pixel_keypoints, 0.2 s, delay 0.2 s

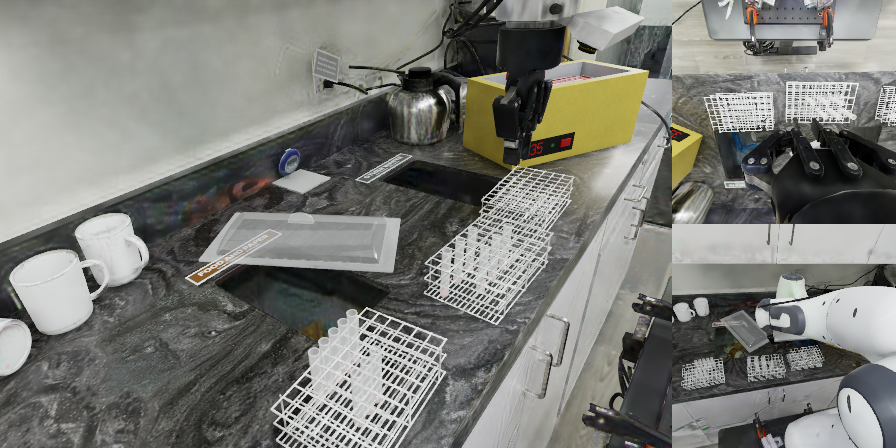R 249 -98 632, 8 87 48, -65 41 -64, 27. Camera 414, -7 -87 -49

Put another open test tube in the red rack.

R686328481680451483668468488
